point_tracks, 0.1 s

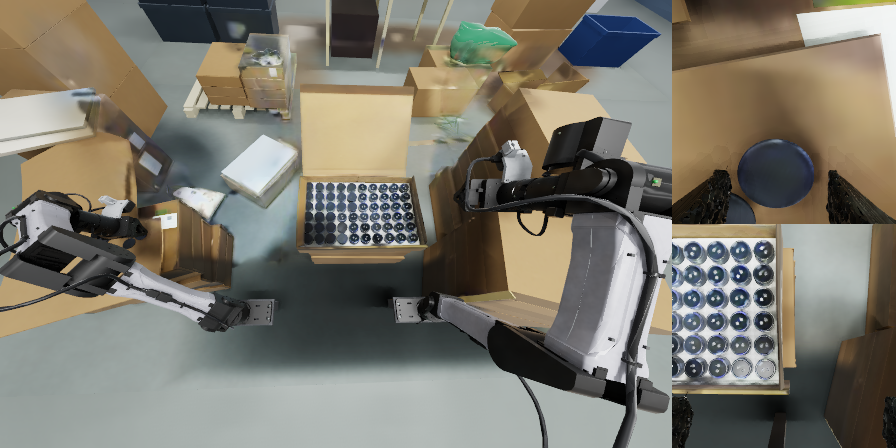R 345 -65 471, -4 -10 99, 100 1 4, 94. L -715 31 686, -7 24 97, 99 -8 10, 49. Camera 752, 1 -34 -94
0: (526.4, 195.1, 0.352)
1: (453.6, 197.1, 0.468)
2: (498.4, 197.8, 0.473)
10: (98.9, 224.6, 0.570)
11: (147.1, 231.8, 0.690)
12: (125.9, 233.5, 0.683)

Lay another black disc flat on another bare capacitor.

0: (526.5, 195.1, 0.351)
1: (453.6, 197.0, 0.468)
2: (498.4, 197.7, 0.473)
10: (102.1, 226.1, 0.581)
11: (148.6, 233.3, 0.700)
12: (129.5, 235.1, 0.695)
